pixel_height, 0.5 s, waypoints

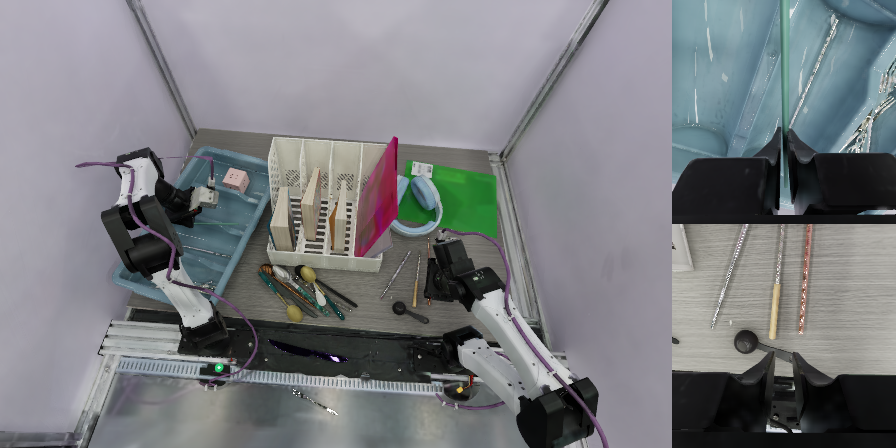R 266 886 324, -4 90 44, 99 10 -10, 20. L -399 862 516, 40 92 2, 12 -4 -99, 4. Camera 978, 1 86 51, 100 -2 0

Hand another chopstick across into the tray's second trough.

R433273067495502490501 L194242052476507492496
